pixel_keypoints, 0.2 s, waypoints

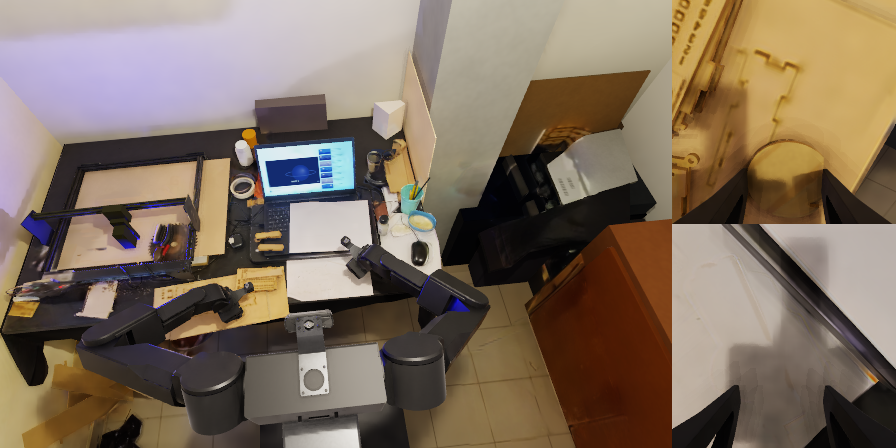R 71 143 1425, -27 24 93, 66 -66 36, 52. L -338 293 1372, 18 44 88, 54 71 -46, 46. Camera 1335, -3 -52 -85

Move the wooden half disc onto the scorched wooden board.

R531552507511573504527549507 L386613500404637502398616499
